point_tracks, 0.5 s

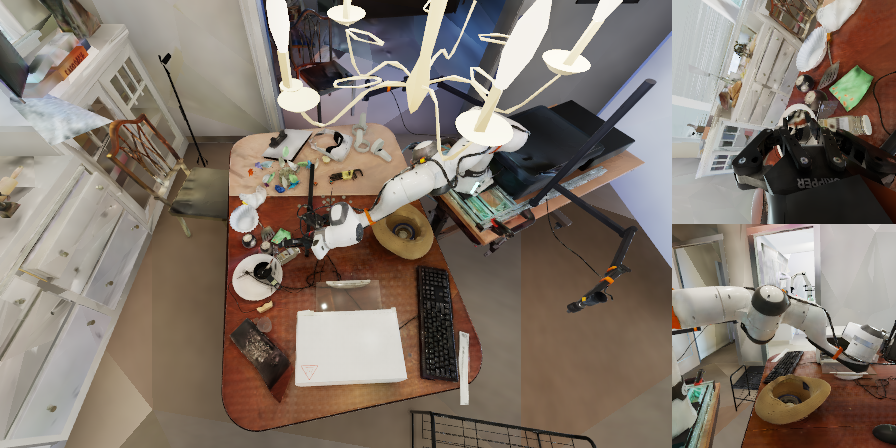R -220 91 1184, -90 18 39, 41 9 91, 44. Camera 1195, 0 -55 -84
0: (308.7, 241.2, 1.137)
1: (279.6, 245.3, 1.155)
2: (288.4, 245.6, 1.213)

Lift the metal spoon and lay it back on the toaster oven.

0: (308.8, 242.1, 1.144)
1: (282.8, 246.3, 1.180)
2: (286.0, 246.4, 1.202)
